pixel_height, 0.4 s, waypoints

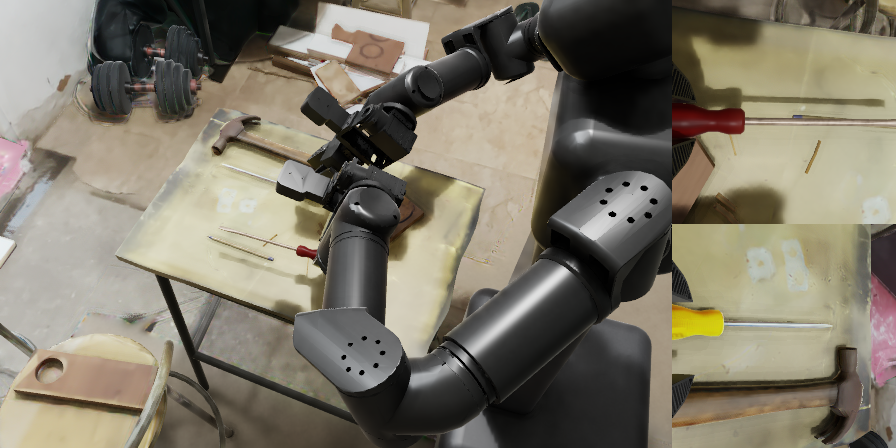R -53 969 790, -58 78 24, 38 0 93, 49. L -20 954 598, -29 95 11, 32 -1 95, 25. Camera 1023, 0 82 57, 100 0 0

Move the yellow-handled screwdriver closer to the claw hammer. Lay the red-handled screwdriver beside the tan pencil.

R314155075500500500501 L308236069499503501475
